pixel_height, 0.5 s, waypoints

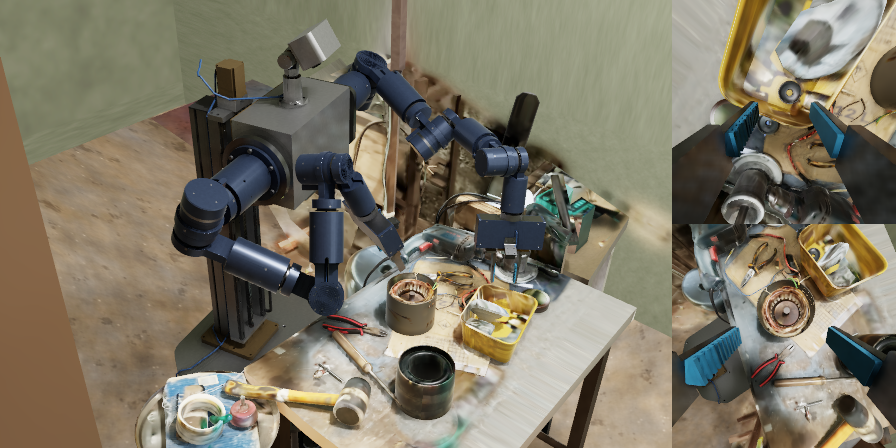R 128 1074 1438, 38 90 21, 48 0 -88, 81. L 418 1186 1501, -3 98 -21, -100 -2 4, 50. Base. Head 5 58. Camera 1295, 0 56 83, 100 0 0

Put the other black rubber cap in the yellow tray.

R390256221500500501499 L506273087501464499499 B500500500
